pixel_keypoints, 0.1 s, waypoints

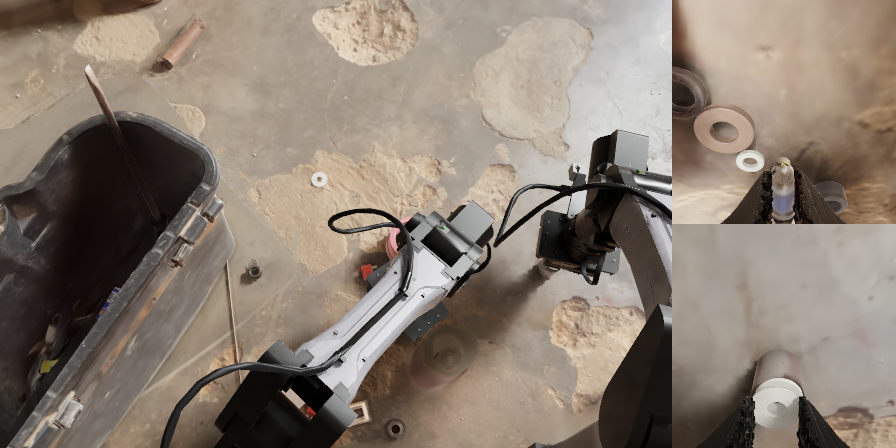R 316 50 857, 0 32 95, 97 23 -8, 23. L 80 129 860, -14 40 90, 58 77 -26, 13. Camera 877, 0 -32 -95

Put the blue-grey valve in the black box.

R753518502707551501730559502 L574583435556633445547615441
